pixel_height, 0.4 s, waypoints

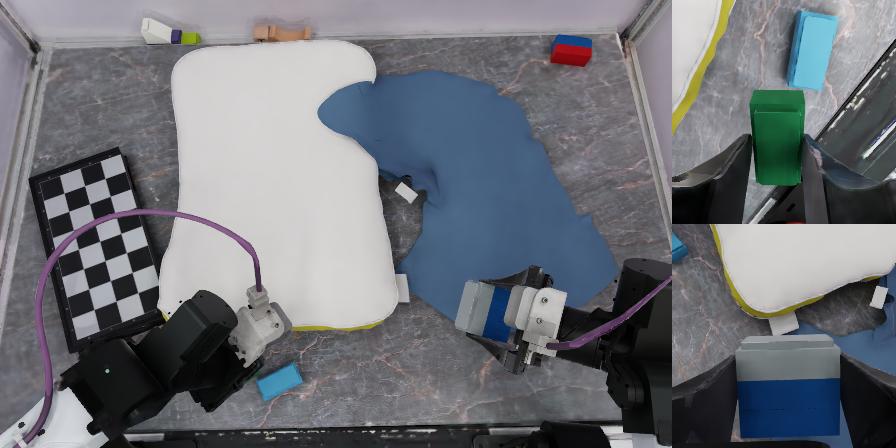R 169 680 131, -86 37 35, 28 -23 93, 63. L -154 792 61, 40 90 16, 58 -12 -81, 31. Camera 884, -1 94 34, 100 1 0

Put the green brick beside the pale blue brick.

R480309204500500500459 L217383045506508518469
